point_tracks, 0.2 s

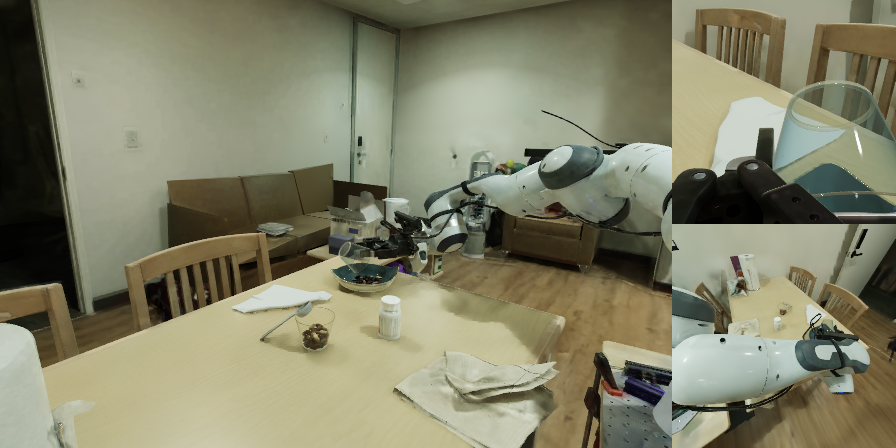R 66 79 1172, -96 9 -27, -29 -23 93, 71. Camera 469, 1 -97 -24
0: (394.2, 245.9, 1.204)
1: (363.1, 254.7, 1.129)
2: (352.8, 245.7, 1.214)

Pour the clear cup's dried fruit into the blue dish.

0: (394.2, 246.0, 1.203)
1: (360.8, 252.7, 1.146)
2: (355.0, 247.7, 1.194)
